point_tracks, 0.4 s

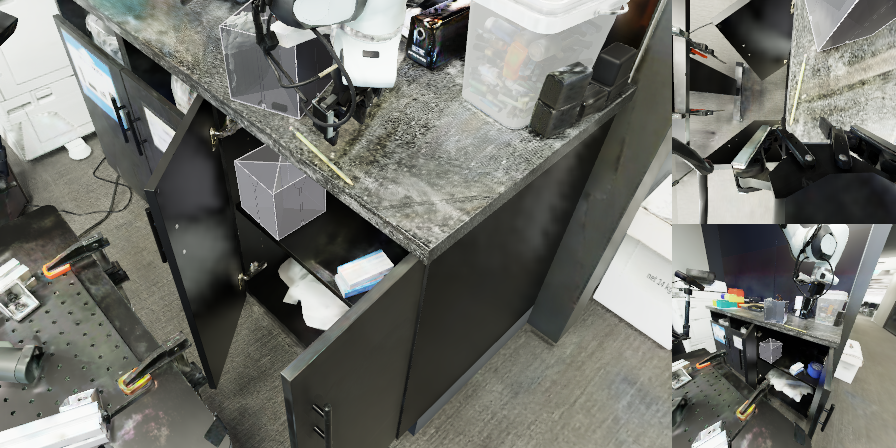R 13 -148 888, -14 51 85, 67 -58 46, 61. Camera 1028, 0 -68 -73
0: (357.7, 70.3, 0.787)
1: (326.7, 141.4, 0.870)
2: (361.4, 114.8, 0.907)

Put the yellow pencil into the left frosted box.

0: (366.6, 87.5, 0.784)
1: (330.7, 153.6, 0.869)
2: (368.7, 129.2, 0.905)
